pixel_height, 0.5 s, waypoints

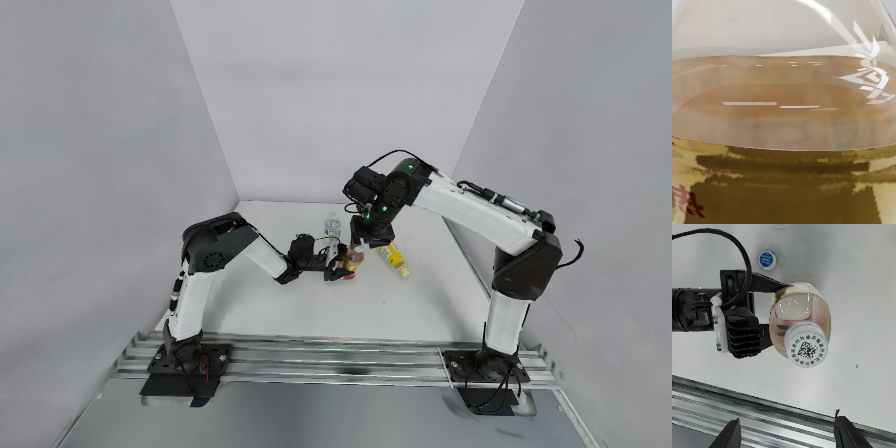R 80 421 395, -21 96 21, 97 18 14, 51. L 57 587 453, 96 23 13, 9 17 -98, 54. Camera 676, 1 66 75, 100 -1 0

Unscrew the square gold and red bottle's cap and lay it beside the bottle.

R361245245497506499501 L347266095505505502458
